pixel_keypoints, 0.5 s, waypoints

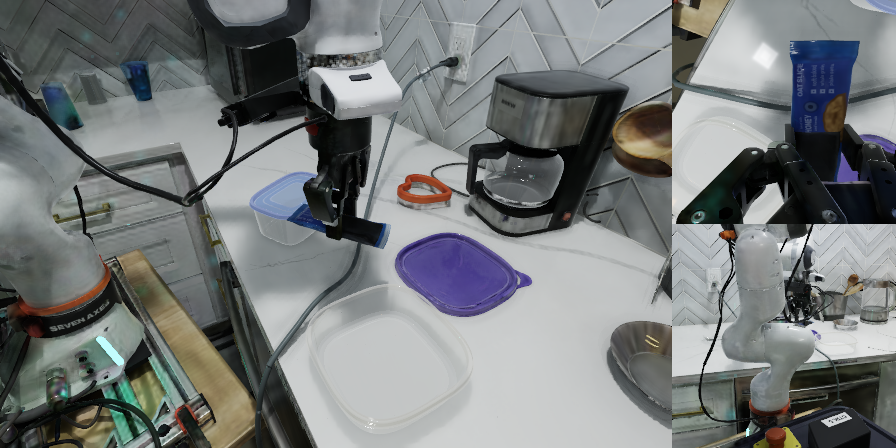R 7 -3 493, 2 82 57, 45 -52 72, 42. Camera 398, -2 -82 -57

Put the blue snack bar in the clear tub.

R559481249549627312553605265
